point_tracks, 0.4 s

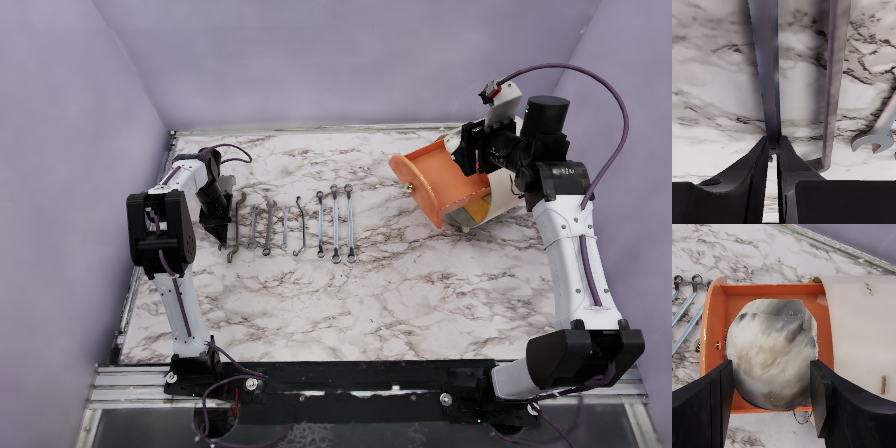R 263 -150 812, -37 -46 81, 90 -40 18, 54. L -302 32 1087, 3 53 85, 100 -4 -2, 10. Camera 954, -3 -52 -85
0: (511.0, 170.3, 0.715)
1: (452.3, 155.4, 0.805)
2: (483.4, 142.0, 0.818)
10: (209.6, 211.2, 0.985)
11: (228.4, 236.0, 1.087)
12: (217.4, 236.4, 1.087)

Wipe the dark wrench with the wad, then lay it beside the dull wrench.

0: (508.2, 169.1, 0.724)
1: (450.3, 156.3, 0.814)
2: (477.9, 143.6, 0.828)
10: (209.0, 212.0, 0.987)
11: (225.7, 236.7, 1.088)
12: (218.2, 237.0, 1.089)
